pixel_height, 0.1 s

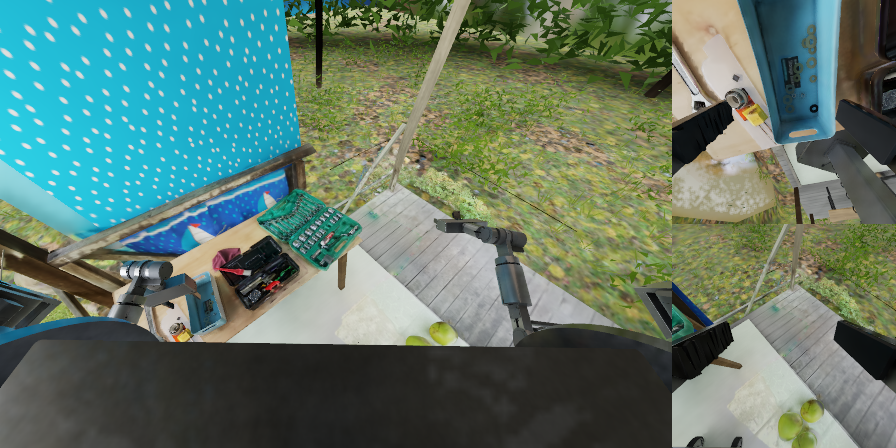R 520 807 643, 2 67 74, 100 -2 0, 96. L -632 917 303, 0 100 1, 93 0 38, 96. Base. Camera 1089, 0 79 61, 100 0 0

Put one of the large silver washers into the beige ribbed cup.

R446221280500500500500 L186301170500500500500 B500500500
